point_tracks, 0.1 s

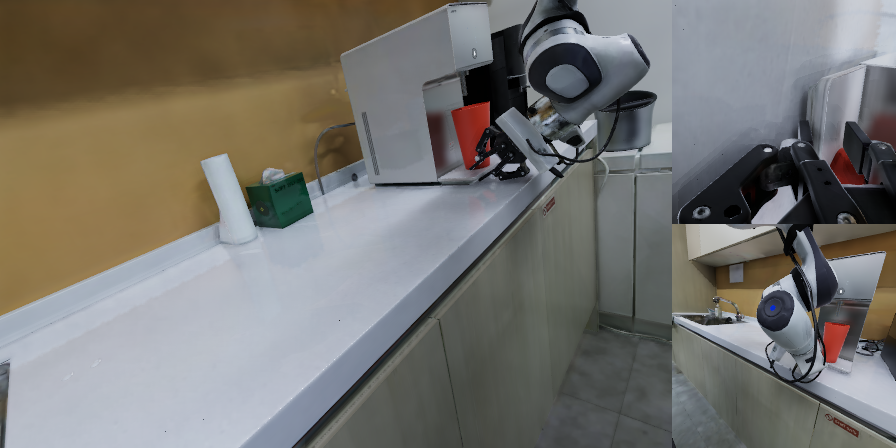R 341 -125 815, -42 44 79, -57 -81 15, 27. Camera 241, -25 -92 -30
0: (522.1, 139.3, 0.719)
1: (485.6, 179.3, 0.811)
2: (473.1, 163.9, 0.818)

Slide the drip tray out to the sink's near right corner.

0: (520.6, 142.0, 0.722)
1: (481.5, 177.7, 0.815)
2: (476.1, 171.2, 0.819)
